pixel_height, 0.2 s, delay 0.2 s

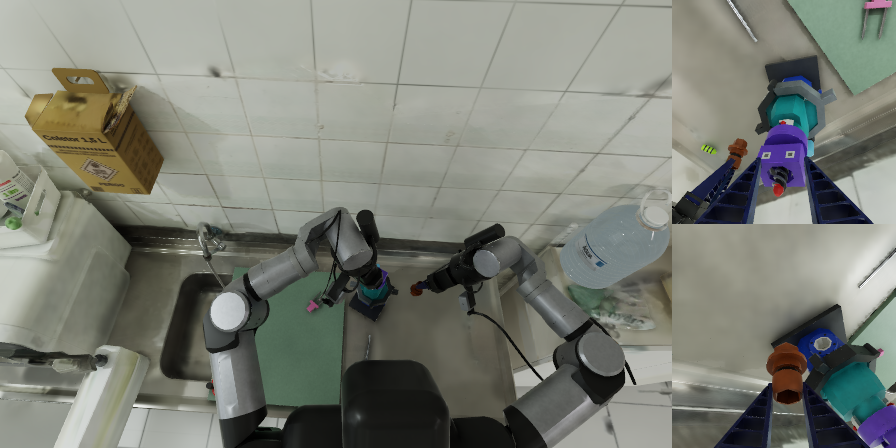R 238 1032 360, -43 90 0, -75 -36 -56, 26. L 69 934 342, 19 98 -1, -72 14 68, 38. Camera 1170, -1 88 48, 100 1 0

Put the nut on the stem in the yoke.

R418286153494499512474 L362283229492510497499
